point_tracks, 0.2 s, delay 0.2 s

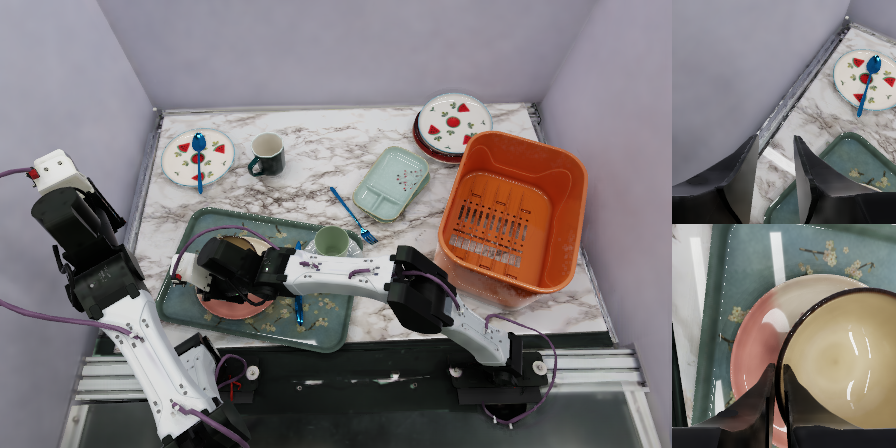R -246 141 907, -70 21 68, 4 -94 34, 6. L -431 -28 732, -57 -54 62, 81 -52 29, 28. Camera 948, -1 -49 -87
0: (253.2, 283.0, 0.825)
1: (221.0, 295.7, 0.903)
2: (222.6, 283.5, 0.912)
10: (103.7, 247.4, 0.657)
11: (101.4, 200.7, 0.738)
12: (74.4, 214.8, 0.725)

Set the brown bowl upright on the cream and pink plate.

0: (257.3, 290.9, 0.856)
1: (228.9, 302.4, 0.939)
2: (230.0, 293.5, 0.946)
10: (103.6, 247.5, 0.657)
11: (101.5, 200.7, 0.738)
12: (74.4, 214.8, 0.725)
